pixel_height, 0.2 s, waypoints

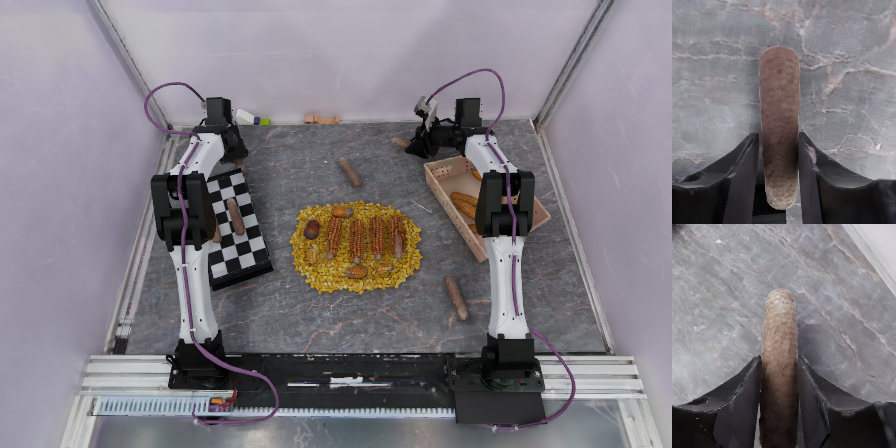R 176 916 773, -80 42 42, 47 2 88, 25. L -321 915 748, -12 79 60, 95 -8 30, 25. Camera 959, -3 87 49, 100 4 0

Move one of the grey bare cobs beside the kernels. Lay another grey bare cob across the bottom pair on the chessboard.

R410133091505498501484 L234145084508509503483
